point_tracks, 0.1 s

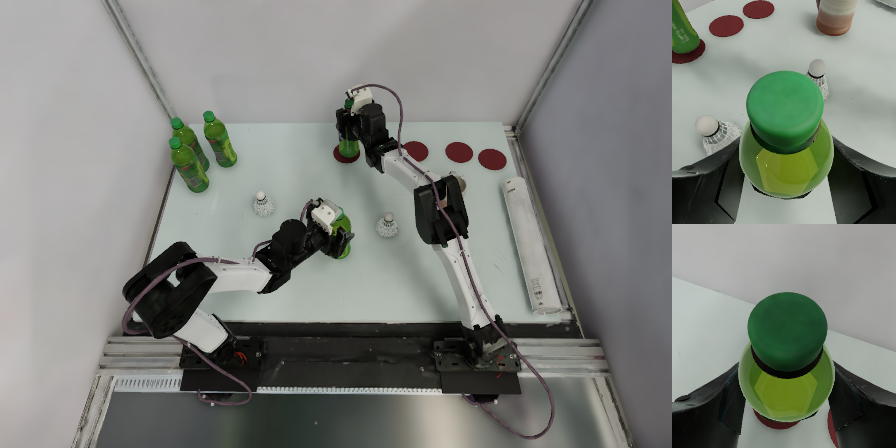R 38 -313 1124, -38 -65 65, 92 -34 19, 66. L 13 6 947, 69 -50 52, 71 60 -37, 66. Camera 939, -2 -51 -86
0: (365.4, 141.6, 1.046)
1: (335.6, 125.7, 1.116)
2: (361.2, 117.6, 1.132)
10: (306.7, 251.6, 0.884)
11: (353.0, 236.6, 0.931)
12: (329.2, 216.7, 0.963)

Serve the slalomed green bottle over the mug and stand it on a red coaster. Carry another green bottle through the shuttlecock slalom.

0: (363.6, 143.2, 1.051)
1: (339.8, 125.1, 1.124)
2: (352.9, 120.7, 1.132)
10: (306.7, 251.6, 0.884)
11: (347.1, 231.7, 0.939)
12: (334.8, 221.3, 0.955)
